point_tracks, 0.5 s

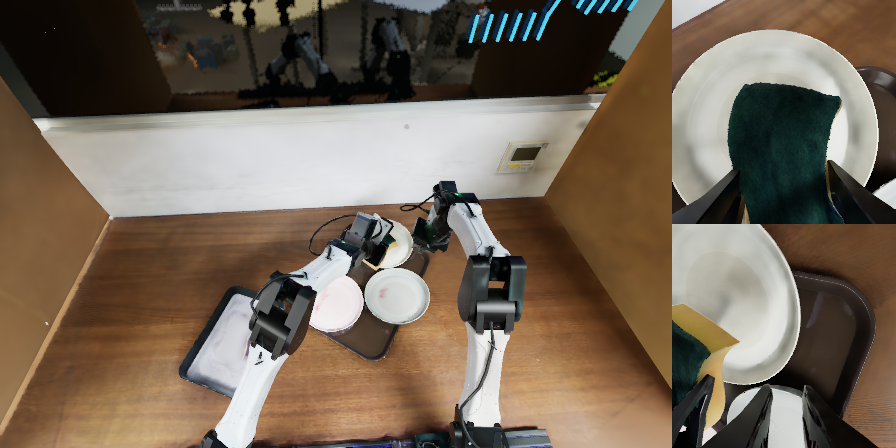R 240 66 972, -24 46 85, 90 44 1, 19. L 130 71 1007, 48 1 88, 78 46 -43, 47. Camera 889, -1 -65 -76
0: (437.7, 228.1, 0.870)
1: (411.3, 243.5, 0.972)
2: (423.2, 249.4, 0.973)
10: (362.7, 249.5, 0.902)
11: (387.8, 252.5, 0.993)
12: (369.5, 241.8, 1.022)

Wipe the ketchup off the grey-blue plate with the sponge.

0: (442.3, 251.3, 0.823)
1: (415.8, 264.3, 0.929)
2: (431.1, 274.5, 0.921)
10: (357.0, 262.8, 0.859)
11: (384.9, 267.2, 0.942)
12: (379.4, 261.9, 0.956)
